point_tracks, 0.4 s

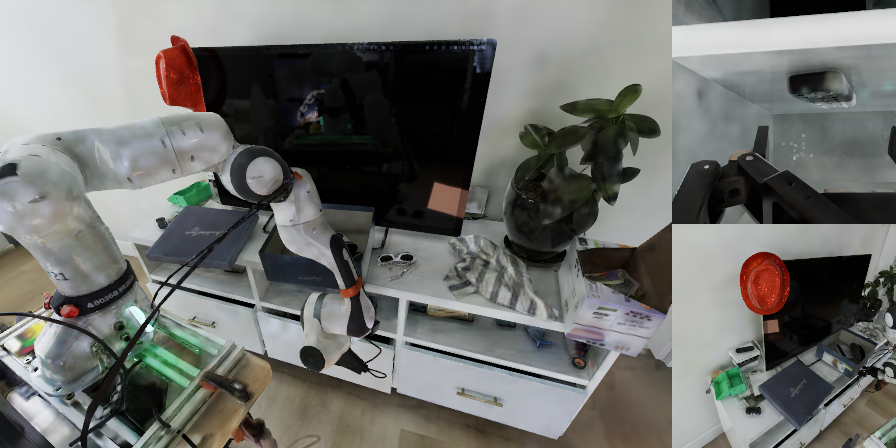R 87 292 1072, 41 -7 91, -89 -23 39, 83. Camera 906, -5 -83 -56
0: (348.8, 325.7, 0.962)
1: (377.2, 318.3, 1.052)
2: (348.3, 307.7, 1.091)

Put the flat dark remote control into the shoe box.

0: (354.2, 320.6, 1.020)
1: (380.8, 314.5, 1.109)
2: (353.2, 304.2, 1.149)
